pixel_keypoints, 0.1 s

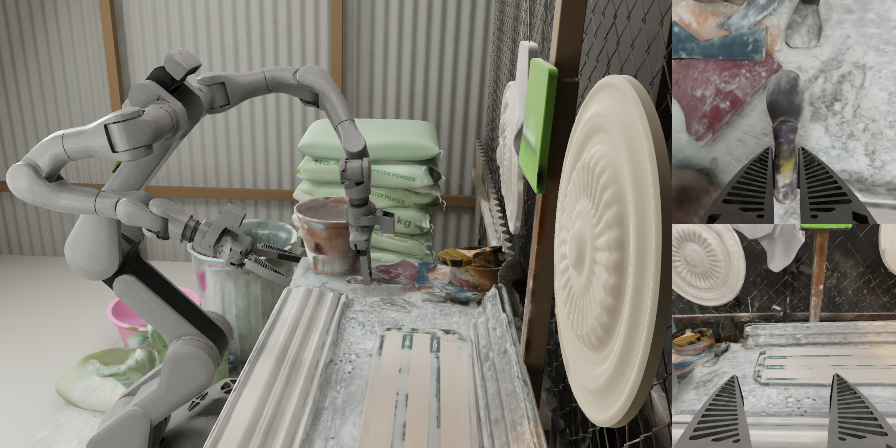R -105 108 1595, 93 37 2, -12 35 -93, 118. L 93 157 1962, 11 90 42, -13 43 -89, 32. Camera 865, 0 -94 -34

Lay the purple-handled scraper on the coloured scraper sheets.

L528528502531587504532576500
